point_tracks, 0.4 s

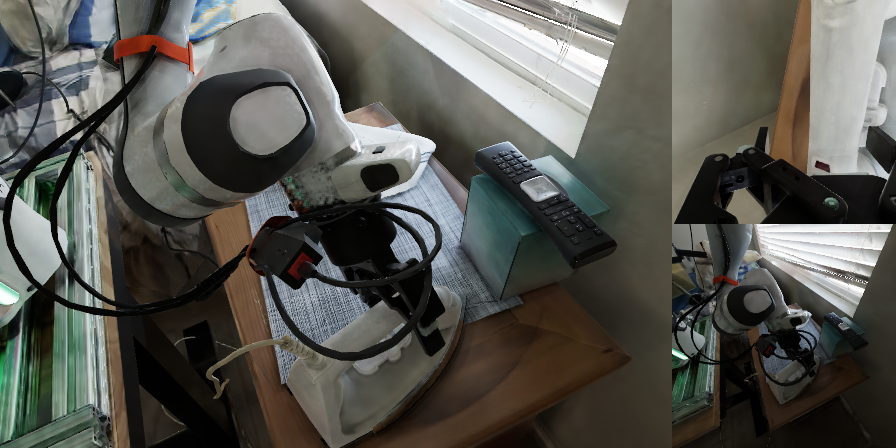R 81 122 471, 45 85 27, -40 -7 91, 87. Camera 524, -13 -67 -74
0: (363.0, 243.6, 0.439)
1: (441.3, 353.9, 0.422)
2: (385.7, 322.8, 0.520)

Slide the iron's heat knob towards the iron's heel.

0: (346.2, 258.8, 0.433)
1: (425.1, 372.1, 0.414)
2: (371.3, 338.0, 0.512)
